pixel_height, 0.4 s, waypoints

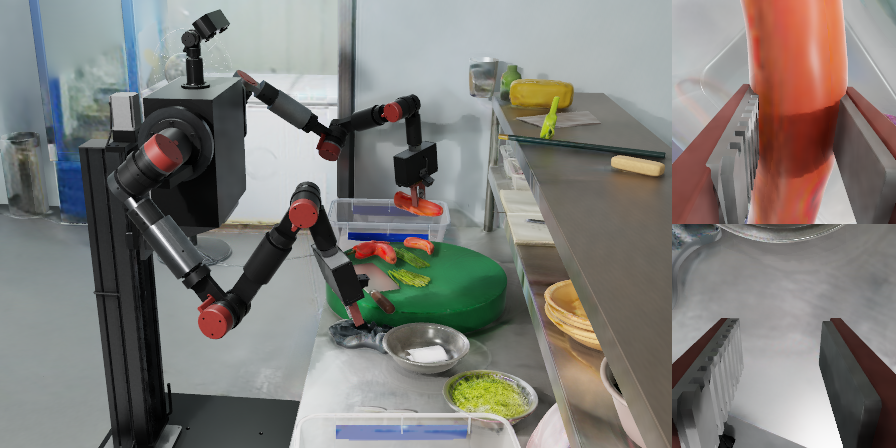R 39 731 1448, 32 94 11, 32 0 -95, 29. L 242 705 2138, 11 99 10, -70 15 -70, 24. Camera 875, 0 34 94, 100 0 0

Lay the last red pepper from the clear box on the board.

R355315144500500500499 L429210172501552498495
